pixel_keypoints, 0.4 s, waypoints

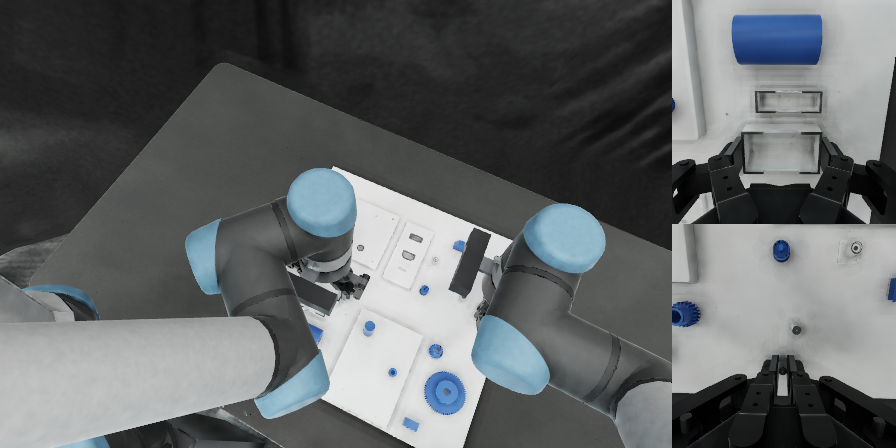R 239 140 742, -1 44 90, 43 -81 40, 8. L -16 98 766, -1 43 90, -90 -40 18, 63. Camera 766, 0 -43 -90

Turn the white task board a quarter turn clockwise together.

R672596506645639508649623503 L489548509479581503502596513
